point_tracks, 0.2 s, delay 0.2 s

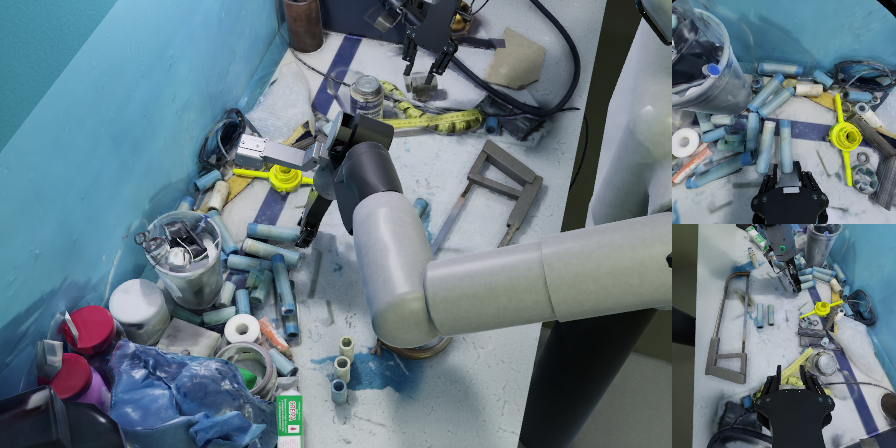R 144 -261 1351, -33 88 34, -84 -44 33, 33. L -56 12 1306, -33 51 79, 15 -80 58, 34. Camera 1090, 0 -59 -81
0: (445.9, 4.5, 1.310)
1: (433.2, 78.3, 1.343)
2: (406.4, 66.7, 1.360)
10: (325.3, 191.7, 1.211)
11: (305.2, 218.3, 1.322)
12: (299.5, 244.2, 1.291)

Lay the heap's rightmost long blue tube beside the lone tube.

0: (445.9, 4.4, 1.310)
1: (433.5, 78.4, 1.342)
2: (406.0, 66.5, 1.360)
10: (323.7, 196.1, 1.221)
11: (304.0, 222.1, 1.332)
12: (298.3, 248.1, 1.300)
